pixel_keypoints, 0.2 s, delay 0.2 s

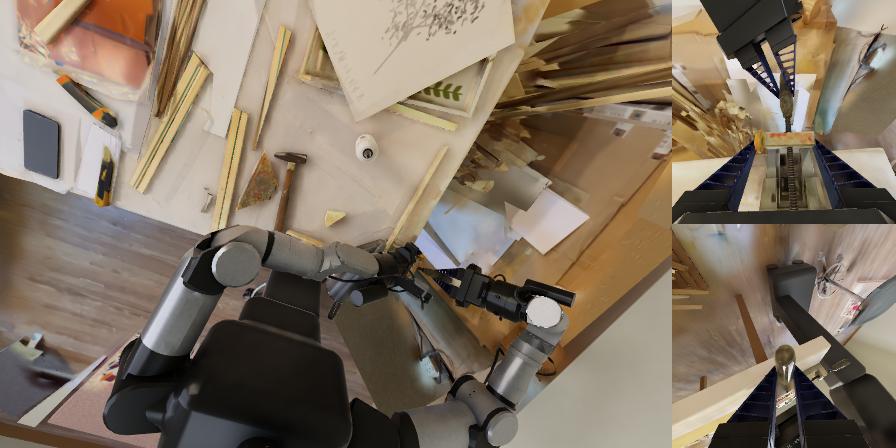R 301 153 880, -60 -20 78, -36 93 -4, 22. L 225 117 860, 70 4 72, -43 83 37, 78. Camera 769, 1 41 -91

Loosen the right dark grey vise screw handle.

R632624539603572492598582511 L553564500571573494583545506
